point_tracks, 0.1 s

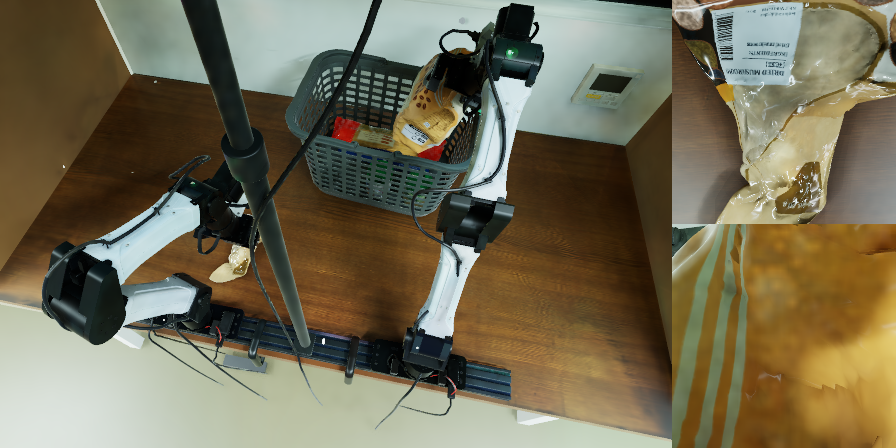R 237 -279 867, -22 -18 96, 91 31 27, 105. L -238 30 978, 4 30 95, 98 19 -10, 105. Camera 963, 0 -50 -86
0: (481.7, 82.3, 0.753)
1: (423.9, 78.4, 0.850)
2: (474.2, 102.0, 0.884)
10: (219.3, 221.4, 0.864)
11: (260.4, 242.0, 0.972)
12: (209.7, 231.8, 0.984)

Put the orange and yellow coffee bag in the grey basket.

0: (456.5, 90.6, 0.817)
1: (415.4, 99.9, 0.929)
2: (449.9, 112.2, 0.942)
10: (219.2, 221.4, 0.864)
11: (260.5, 242.0, 0.972)
12: (209.5, 231.7, 0.984)
